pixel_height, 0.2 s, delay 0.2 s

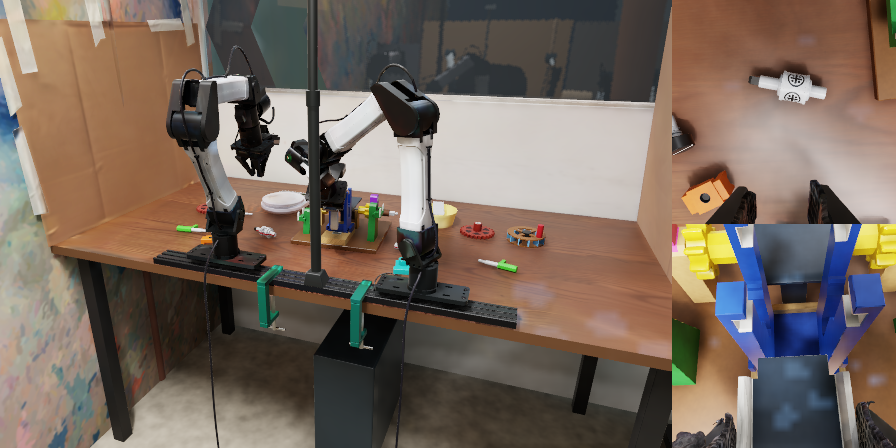R -9 447 1294, 18 71 68, 96 4 -29, 44. L -221 369 1349, 7 97 23, 90 4 -44, 26. Camera 575, 0 36 93, 100 0 0

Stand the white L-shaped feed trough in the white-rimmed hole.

R333205128501500499456 L256172206500500500499
